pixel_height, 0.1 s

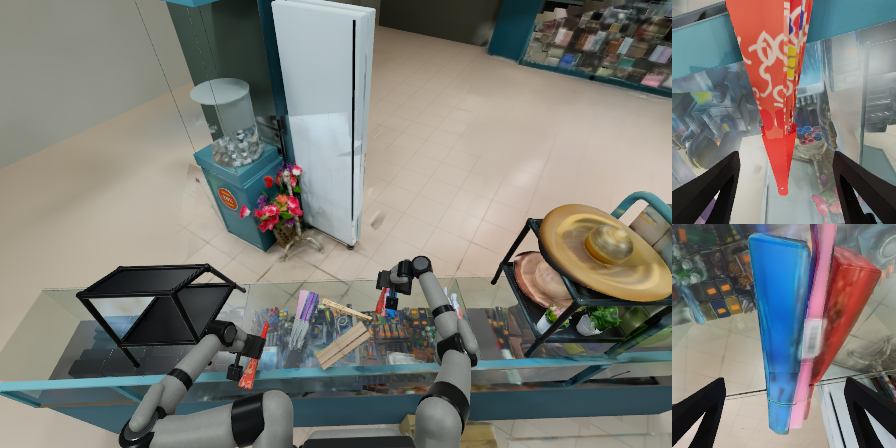R 207 1081 652, 5 98 17, -97 1 23, 81. L -306 1111 437, 5 98 21, -98 0 22, 64. Camera 1166, -1 73 68, 100 1 0

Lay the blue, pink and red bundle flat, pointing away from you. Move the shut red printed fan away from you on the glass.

R389291061500503500505 L254352033500497500501
